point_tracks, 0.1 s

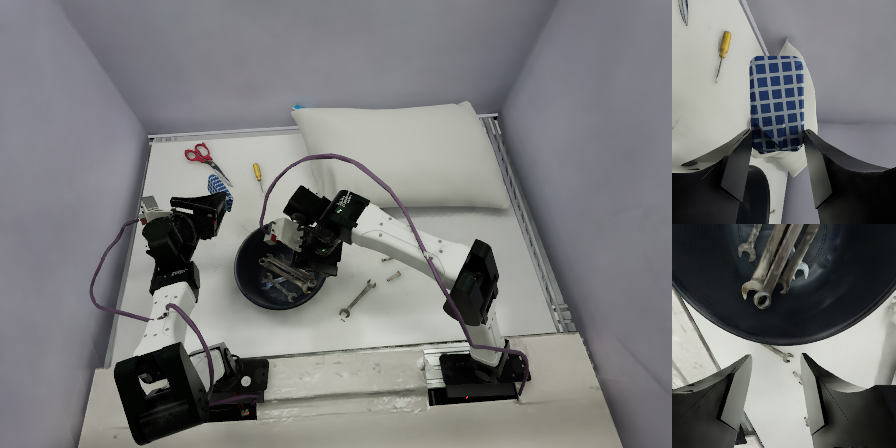R -28 91 877, -32 43 84, 10 -87 48, 49. L -281 -49 907, 10 -75 66, 24 -62 -74, 51. Camera 969, -1 -47 -88
0: (341.0, 242.8, 0.776)
1: (322.2, 277.1, 0.860)
2: (325.8, 249.6, 0.894)
10: (201.9, 242.5, 0.828)
11: (218.5, 193.2, 0.880)
12: (218.3, 213.0, 0.933)

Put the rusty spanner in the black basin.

0: (362.5, 240.0, 0.773)
1: (343.3, 279.5, 0.849)
2: (337.9, 251.6, 0.883)
10: (201.9, 242.5, 0.828)
11: (218.4, 198.9, 0.895)
12: (218.4, 207.7, 0.918)
